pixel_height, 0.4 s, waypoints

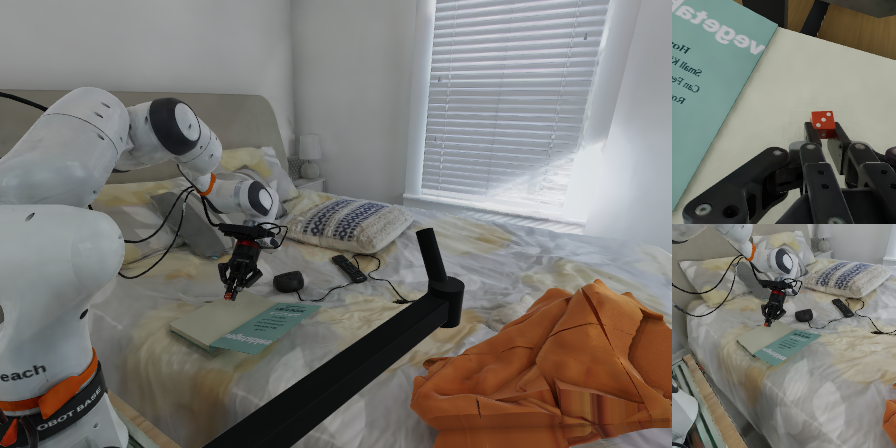R -287 502 869, -20 63 -75, -97 -4 23, 15. Camera 585, 0 32 95, 100 0 0

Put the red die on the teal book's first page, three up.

R229299076497501498485
